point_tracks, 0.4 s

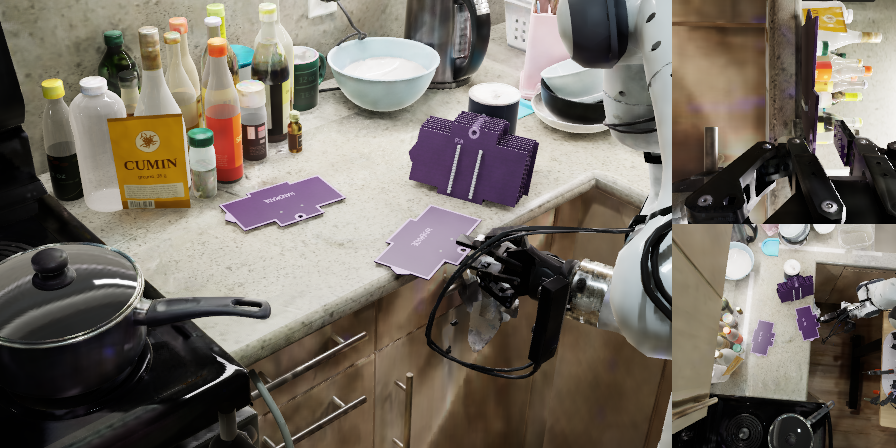R 191 40 1348, -86 -29 42, 1 -84 -55, 30. Camera 764, 0 -84 -54
0: (541.6, 276.1, 1.298)
1: (463.0, 264.4, 1.362)
2: (466.1, 236.9, 1.334)

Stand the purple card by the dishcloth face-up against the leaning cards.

0: (539.0, 275.2, 1.300)
1: (462.0, 256.8, 1.359)
2: (462.9, 245.7, 1.348)
